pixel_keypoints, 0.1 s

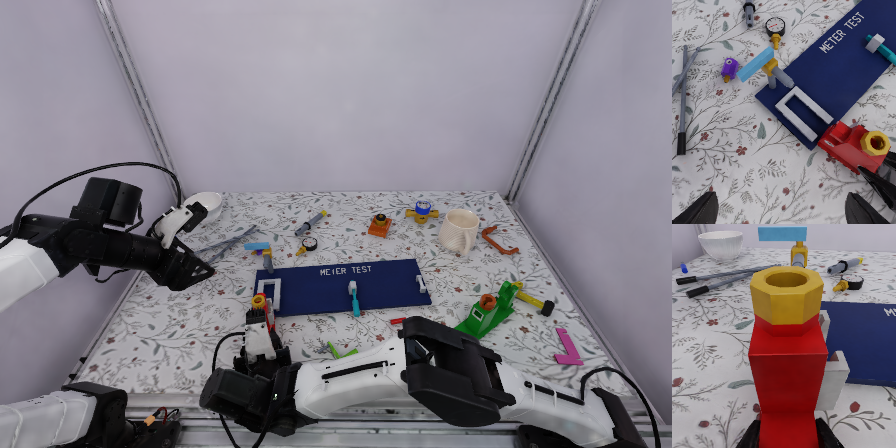R -152 235 677, -19 -39 90, 98 -14 15, 28. L -272 75 627, 46 24 86, 75 41 -52, 75. Camera 660, -2 -77 -64

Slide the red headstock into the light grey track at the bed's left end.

R428734503424665506434662500 L302542500374573502351541498
